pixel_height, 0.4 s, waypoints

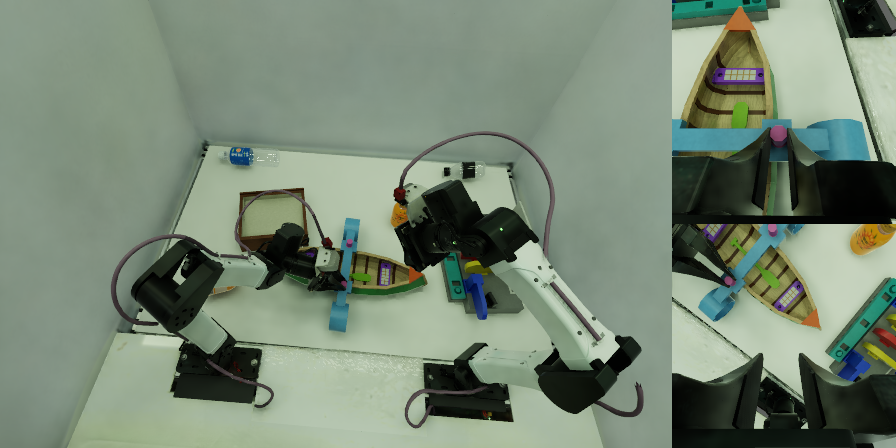R 186 669 379, -33 83 45, 81 0 59, 37. L 37 853 393, 95 29 -14, -14 -1 -99, 15. Camera 944, 2 83 56, 100 -2 0

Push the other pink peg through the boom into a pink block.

R414254275500500499501 L342284089500500501515
